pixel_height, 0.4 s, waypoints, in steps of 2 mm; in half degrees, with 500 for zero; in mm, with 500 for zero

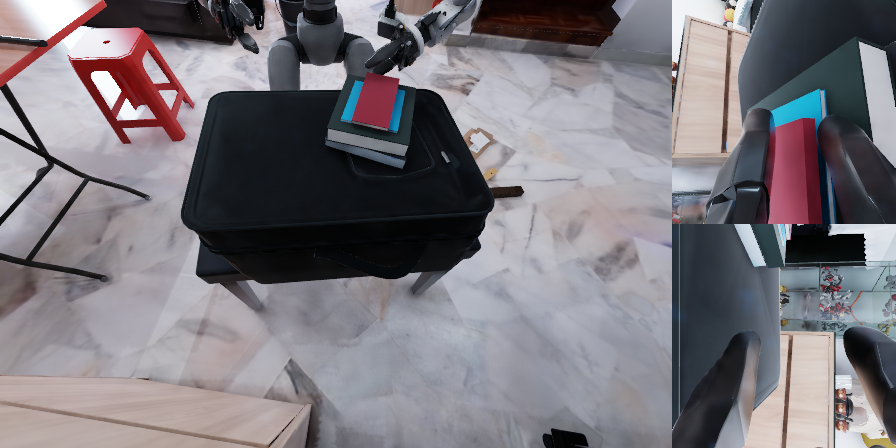R -175 276 616, 61 17 -78, 11 -99 -13, 46. L 76 313 561, -81 34 -48, 9 88 46, 22. Camera 1089, 1 86 51, 100 -1 0

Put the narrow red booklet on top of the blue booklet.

R249036406501500500501 L372067388513499499501
